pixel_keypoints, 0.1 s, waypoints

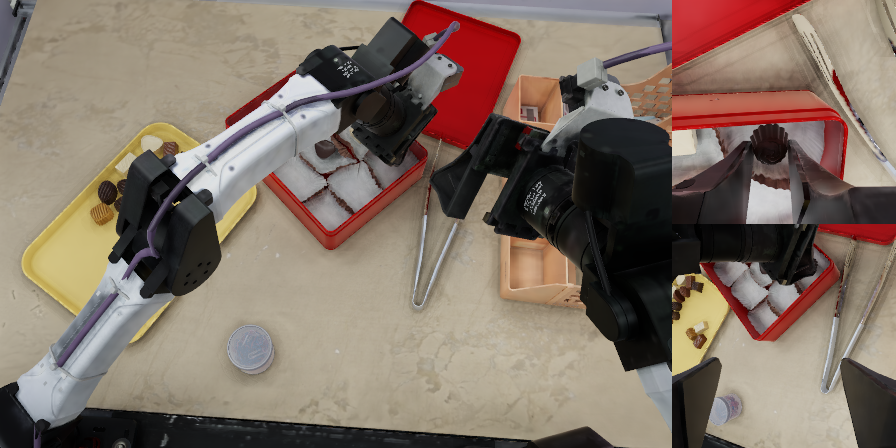R 149 -43 610, -28 -51 81, 90 15 41, 87. L 85 -109 870, 44 10 89, 65 65 -39, 27. Camera 808, 1 -39 -92

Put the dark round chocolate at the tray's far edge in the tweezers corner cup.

R707531500 L524369515559406519549392509
